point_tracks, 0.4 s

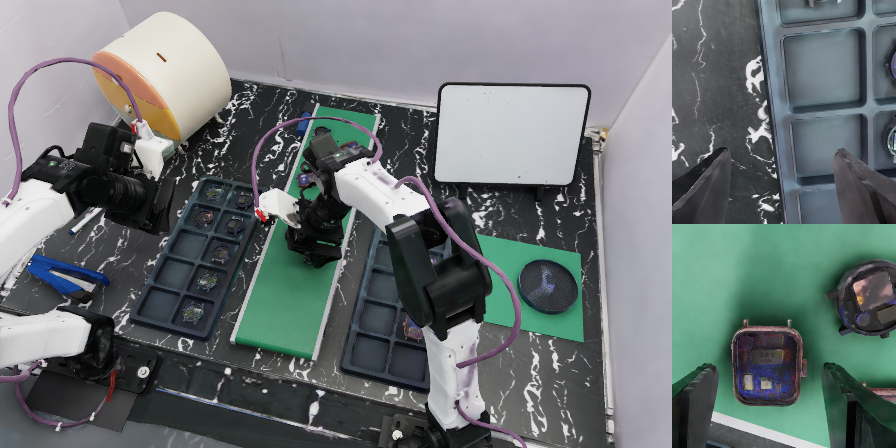R -42 46 965, -50 53 68, -13 -83 55, 56. L -332 -7 929, 16 7 98, 94 28 -18, 53. Camera 888, 0 -55 -83
0: (346.1, 213.4, 0.883)
1: (315.7, 265.9, 0.944)
2: (311.3, 231.6, 0.986)
10: (112.9, 214.6, 0.811)
11: (170.1, 226.0, 0.923)
12: (134.5, 214.6, 0.935)

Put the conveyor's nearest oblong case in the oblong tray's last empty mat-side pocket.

0: (346.0, 215.9, 0.890)
1: (316.2, 268.6, 0.950)
2: (312.4, 234.4, 0.993)
10: (112.8, 214.7, 0.811)
11: (170.3, 226.1, 0.922)
12: (134.3, 214.6, 0.936)
